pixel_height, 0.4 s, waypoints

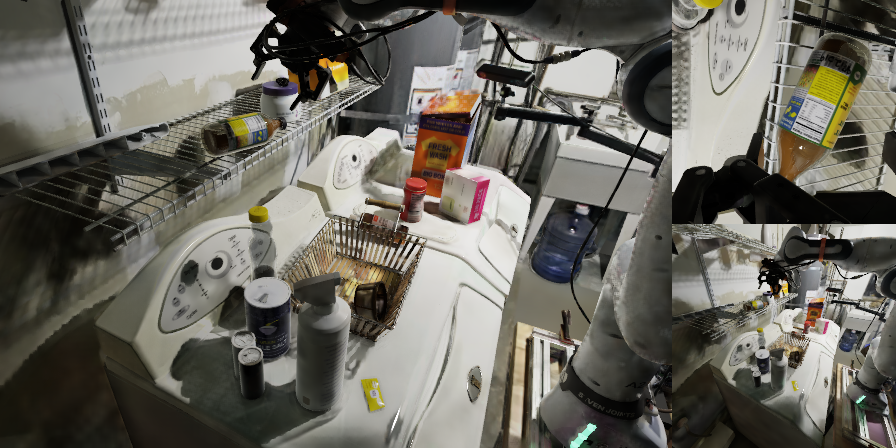R -111 200 789, -51 85 13, -82 -53 21, 87. Camera 630, 3 53 85, 100 -6 0

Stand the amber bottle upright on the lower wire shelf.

R261103405466538509500
